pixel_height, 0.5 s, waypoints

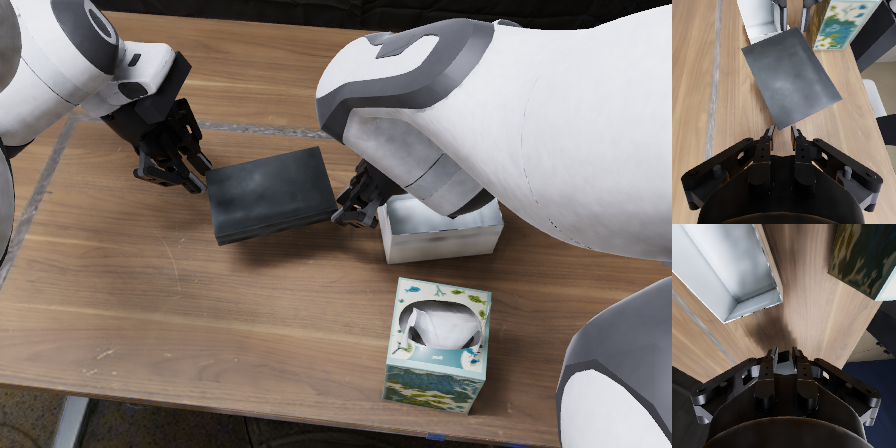R 14 663 452, -47 88 9, -23 -2 -97, 24. L -189 677 516, 46 88 -13, -22 -3 -98, 25. Camera 796, 0 84 54, 100 0 0

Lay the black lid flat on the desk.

R274217068500488486500 L134201072505490513501
